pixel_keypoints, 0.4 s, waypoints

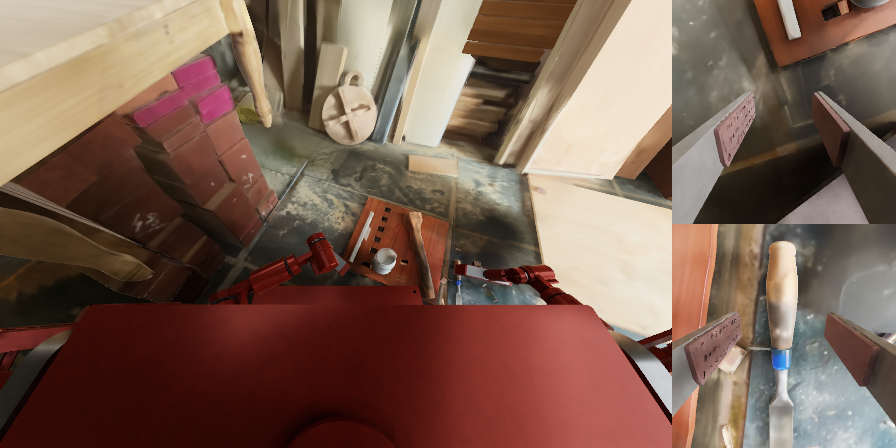R 596 232 879, 10 23 97, 97 21 -15, 67. L -9 160 784, 15 39 91, 73 58 -37, 45. Base. Camera 928, 0 -53 -85

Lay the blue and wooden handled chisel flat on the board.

R642575510618571508633576511 L493547500505567497491549503
